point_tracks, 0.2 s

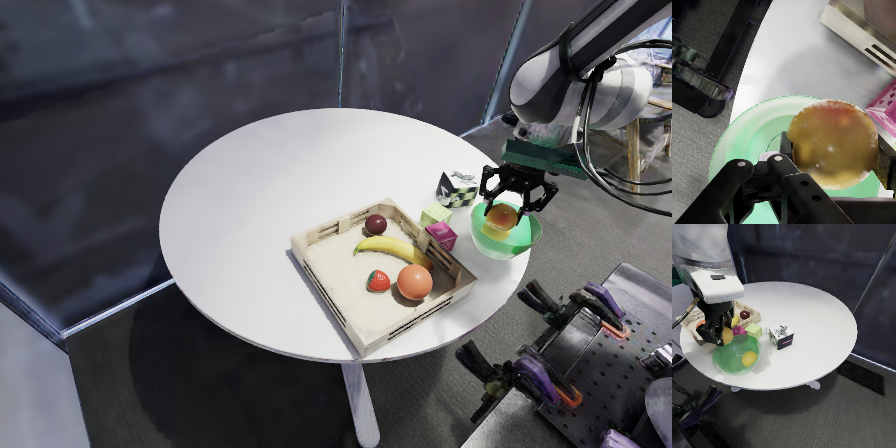R 351 -17 717, -13 83 54, -91 -31 26, 57. Camera 613, 2 -71 -70
0: (526.0, 163.8, 0.652)
1: (520.8, 221.8, 0.707)
2: (482.8, 210.7, 0.727)

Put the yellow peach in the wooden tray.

0: (521.6, 154.8, 0.606)
1: (506.9, 214.9, 0.665)
2: (487.2, 209.4, 0.675)
